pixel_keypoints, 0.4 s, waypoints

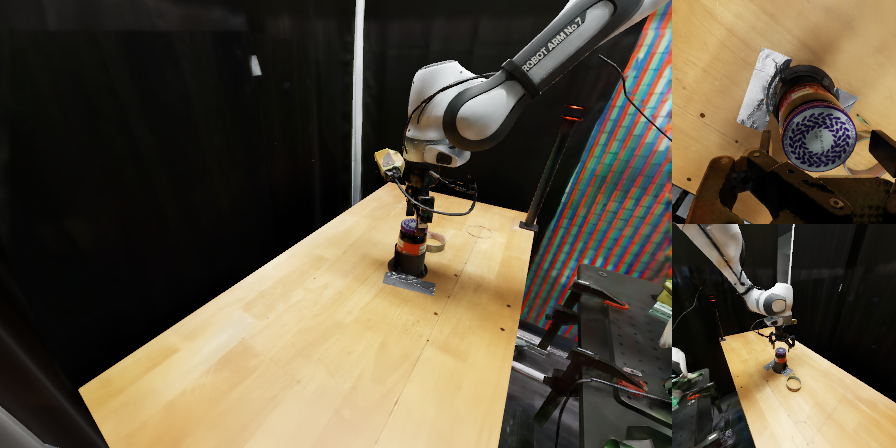R 193 4 675, 1 87 49, 0 -49 87, 88. Camera 470, 0 -87 -49

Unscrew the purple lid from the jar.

R585435496581513526574494470
